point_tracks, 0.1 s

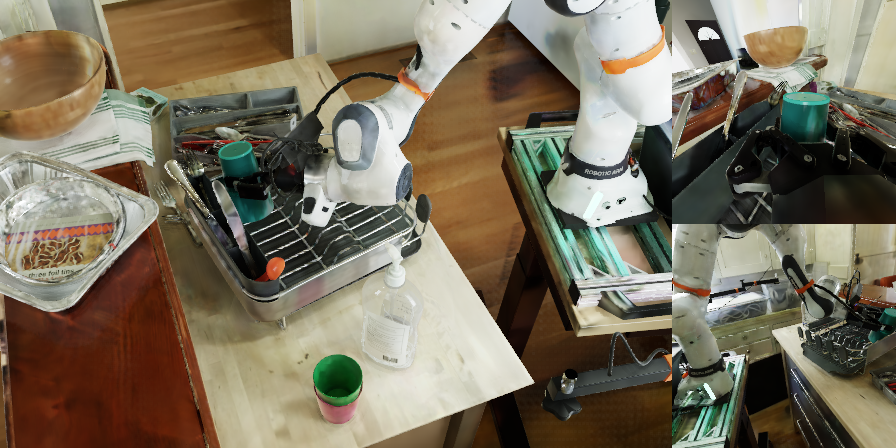R -187 -101 1298, -89 -9 45, 42 -57 71, 71. Camera 1035, 0 -67 -74
0: (291.9, 175.0, 1.244)
1: (225.4, 183.6, 1.266)
2: (250.4, 159.2, 1.331)

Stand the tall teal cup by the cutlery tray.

0: (292.8, 156.0, 1.209)
1: (231.4, 160.5, 1.249)
2: (246.9, 147.6, 1.286)
